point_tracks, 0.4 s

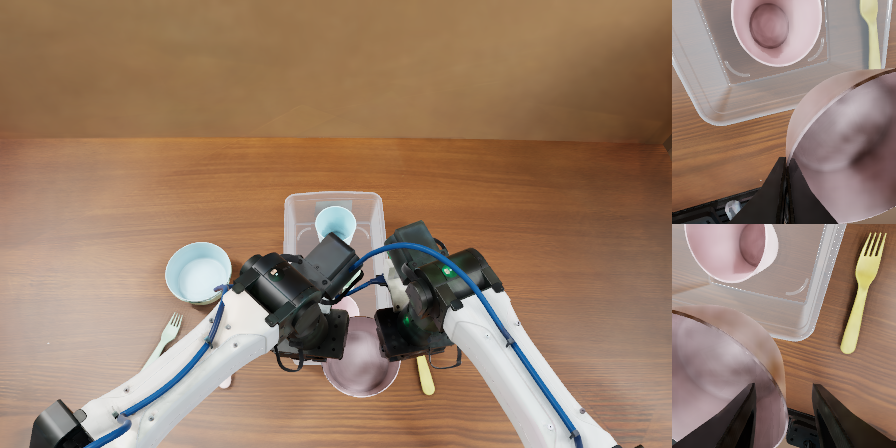R 91 185 771, -20 51 83, 96 -8 28, 37. L -21 184 759, 18 48 86, 97 4 -23, 3. Camera 933, 2 -48 -88
0: (424.5, 318.8, 0.671)
1: (378.8, 350.4, 0.763)
2: (414.1, 344.8, 0.780)
10: (302.4, 323.4, 0.656)
11: (329.2, 349.7, 0.756)
12: (314.3, 348.2, 0.762)

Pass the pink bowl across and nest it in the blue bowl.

0: (463.1, 279.3, 0.660)
1: (410.1, 319.3, 0.747)
2: (445.3, 315.3, 0.765)
10: (300.5, 322.3, 0.657)
11: (326.5, 348.9, 0.758)
12: (313.4, 347.8, 0.762)
